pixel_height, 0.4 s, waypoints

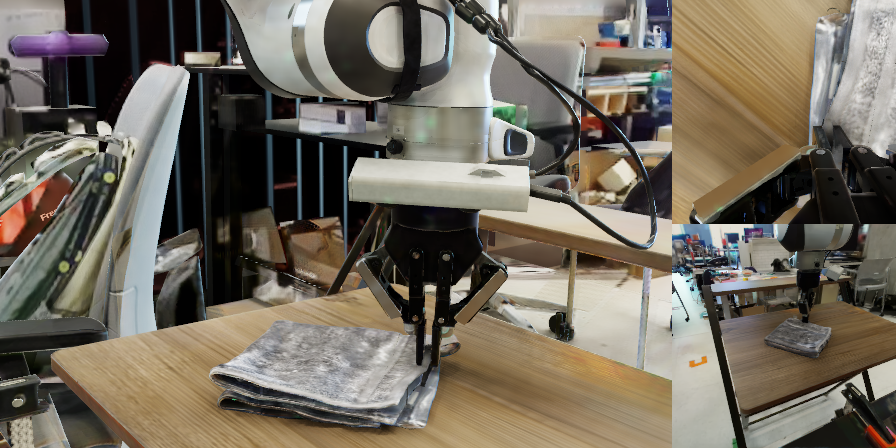R 83 261 706, -2 100 -1, -98 -1 19, 9. Camera 296, 0 20 98, 100 0 0

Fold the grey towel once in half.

R430352033502500498491
